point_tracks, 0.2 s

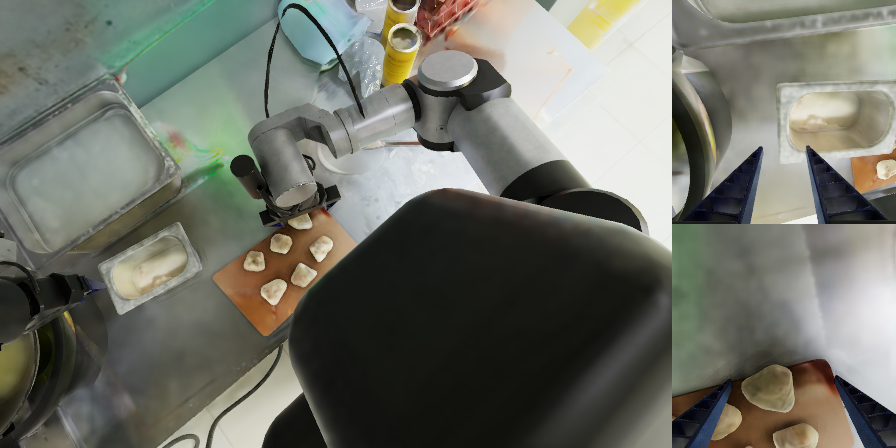R -72 -20 793, 0 21 98, 93 -35 8, 103. L -439 123 622, 3 -1 100, 85 -52 -4, 45. Camera 784, 0 -21 -98
0: (298.7, 201.1, 0.675)
1: (278.6, 224.9, 0.788)
2: (329.5, 206.0, 0.797)
10: (28.6, 310.2, 0.502)
11: (105.1, 283.3, 0.621)
12: (75.2, 302.0, 0.623)

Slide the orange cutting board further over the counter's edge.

0: (297.5, 203.9, 0.674)
1: (277.5, 227.4, 0.787)
2: (328.5, 208.2, 0.796)
10: (28.8, 310.2, 0.502)
11: (105.1, 283.3, 0.621)
12: (75.6, 301.8, 0.623)
